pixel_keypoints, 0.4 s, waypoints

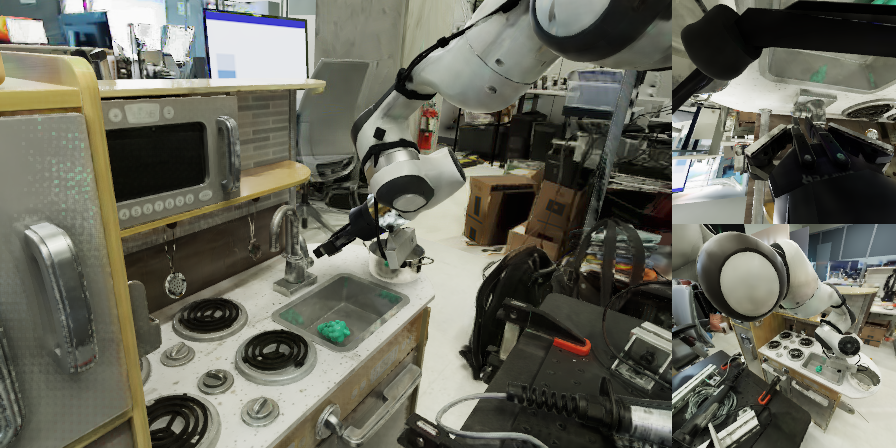R -31 58 935, -71 47 53, -42 33 -85, 13. Camera 533, 4 -93 -36

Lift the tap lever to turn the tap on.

R517491506483529509475539504
